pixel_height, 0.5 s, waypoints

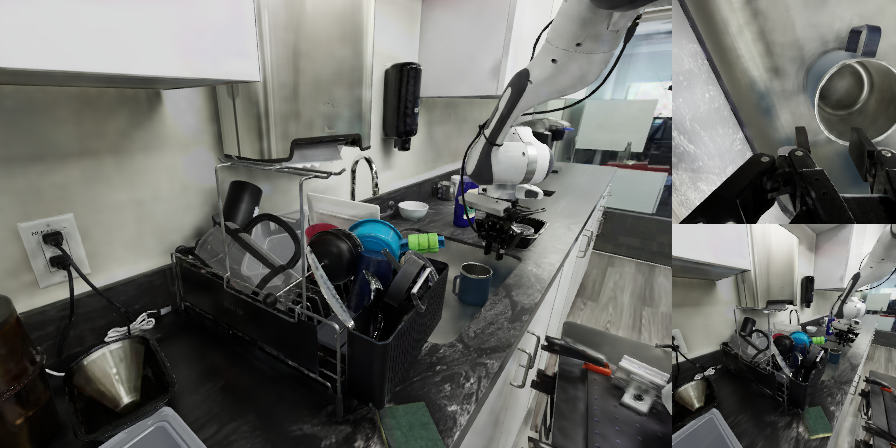R 446 399 840, 0 100 -1, -43 1 90, 36. Camera 570, 0 34 94, 100 1 0

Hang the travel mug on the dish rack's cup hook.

R489260158501519499499
